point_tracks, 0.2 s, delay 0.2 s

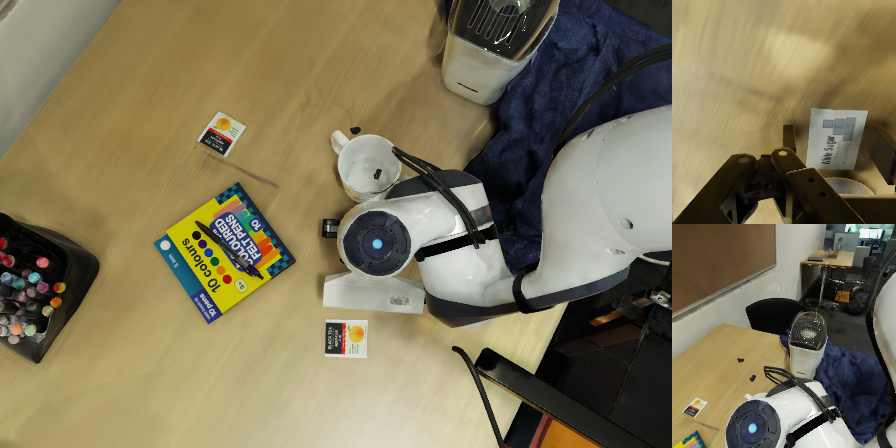R 52 8 1006, 3 -3 100, -100 -8 3, 54. Camera 980, 0 -28 -96
0: (371.0, 232.7, 0.886)
1: (392.3, 231.1, 1.005)
2: (345.6, 227.3, 1.007)

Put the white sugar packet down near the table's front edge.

0: (371.5, 232.2, 0.884)
1: (390.9, 230.8, 1.003)
2: (346.9, 227.2, 1.004)
